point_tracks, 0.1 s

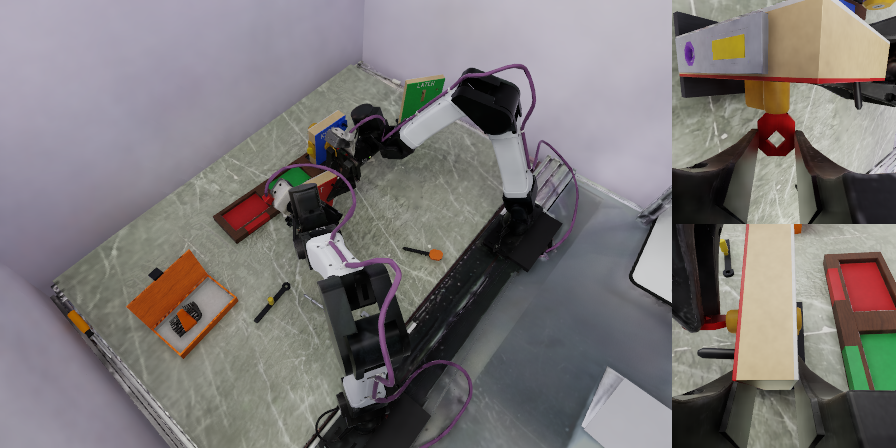R -26 -81 1059, -73 64 -23, -67 -61 42, 30. L -23 -17 1007, -4 -30 95, 56 -80 -23, 32. Camera 939, 0 -54 -84
0: (360.2, 162.3, 1.086)
1: (332.5, 197.5, 1.048)
2: (319.2, 185.9, 1.069)
10: (327.7, 233.5, 0.893)
11: (332.5, 208.2, 1.001)
12: (320.4, 225.6, 1.013)

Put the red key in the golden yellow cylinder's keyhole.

0: (360.3, 163.4, 1.085)
1: (328.7, 195.3, 1.052)
2: (323.3, 190.7, 1.061)
10: (327.7, 235.9, 0.891)
11: (332.1, 211.7, 1.000)
12: (322.3, 225.5, 1.010)
